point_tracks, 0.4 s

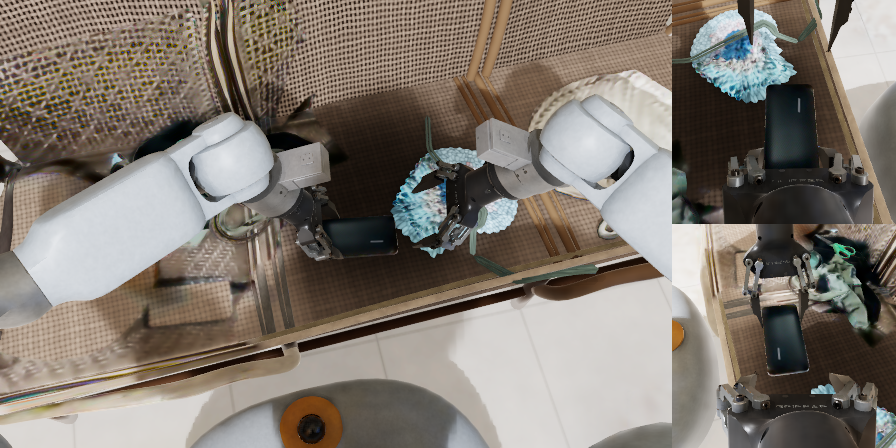R 118 -7 943, -57 31 76, 4 -91 40, 87. L 3 20 985, 43 34 84, 8 91 -41, 65. Camera 994, 0 -41 -91
0: (473.5, 190.9, 0.852)
1: (415.0, 252.3, 0.922)
2: (414.6, 187.2, 0.965)
10: (301.5, 209.7, 0.884)
11: (340.2, 262.5, 0.967)
12: (335.5, 212.5, 1.002)

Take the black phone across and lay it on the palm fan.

0: (462.9, 184.6, 0.850)
1: (408.6, 250.5, 0.918)
2: (402.8, 184.6, 0.961)
10: (302.6, 207.6, 0.881)
11: (340.4, 248.3, 0.973)
12: (337.9, 222.0, 0.991)
